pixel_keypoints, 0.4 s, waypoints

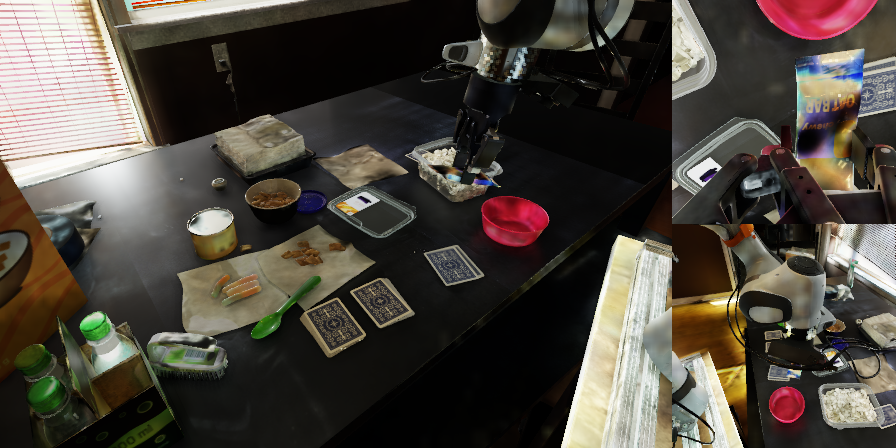R 225 -92 681, -12 81 57, 5 58 -82, 44. Camera 486, -3 -80 -60

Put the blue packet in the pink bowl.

R720316497682413469691423518
